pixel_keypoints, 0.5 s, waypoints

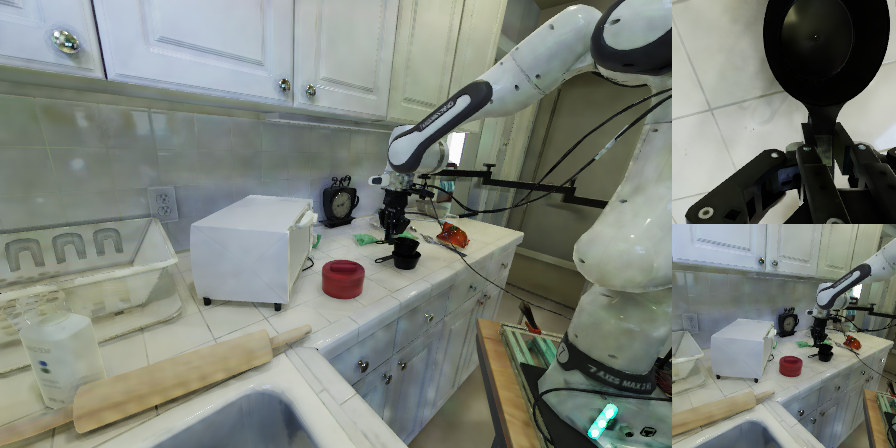R 174 52 844, -8 96 27, 43 28 -86, 18. Camera 399, 6 -95 -31

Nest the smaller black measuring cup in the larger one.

R561485503553536497557539515
